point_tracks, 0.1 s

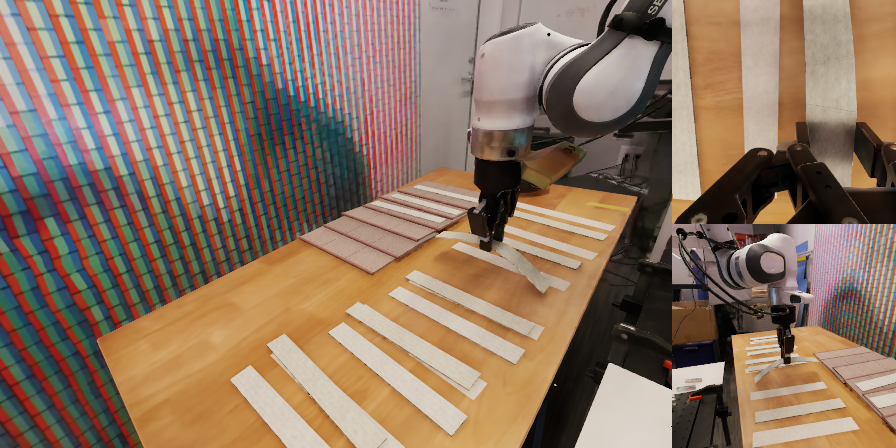R 293 31 615, 15 87 47, -76 40 -51, 33. Camera 396, -9 -90 -43
0: (497.0, 180.8, 0.558)
1: (498.8, 234.4, 0.628)
2: (484.2, 246.6, 0.601)

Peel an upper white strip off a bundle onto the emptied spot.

0: (494.7, 197.0, 0.572)
1: (492.5, 251.8, 0.633)
2: (487.1, 256.4, 0.623)
